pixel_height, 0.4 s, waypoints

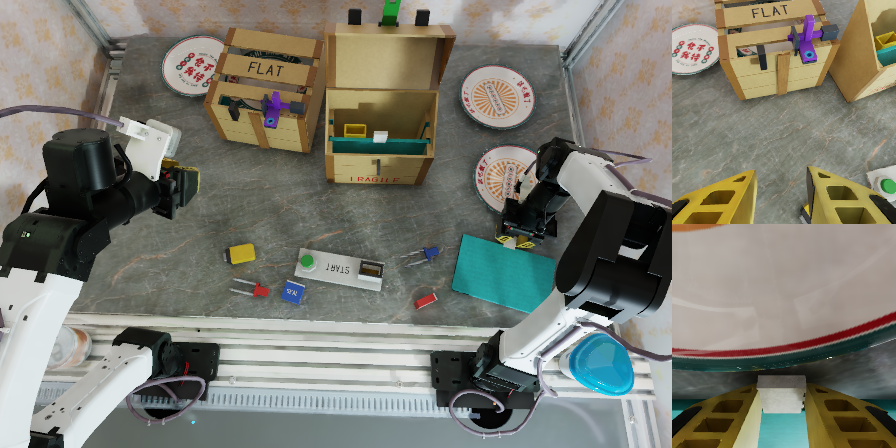R 362 831 243, -8 97 -24, 95 0 -30, 25. L -253 594 291, 31 67 67, 92 -4 -38, 30. Camera 844, -1 95 32, 100 1 0

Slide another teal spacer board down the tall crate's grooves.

R516217106522498498475 L181170250500500500501
